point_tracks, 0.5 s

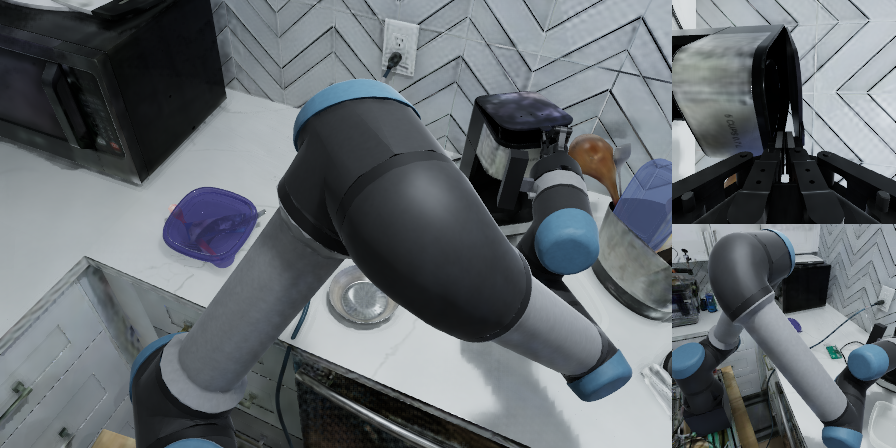R 362 -140 897, 23 -59 78, 4 -79 -61, 1. Camera 838, 0 -68 -74
0: (555.5, 178.7, 0.804)
1: (547.0, 147.3, 0.903)
2: (550.6, 136.2, 0.890)

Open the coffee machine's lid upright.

0: (551.2, 129.8, 0.797)
1: (543.2, 103.1, 0.896)
2: (546.5, 91.9, 0.883)
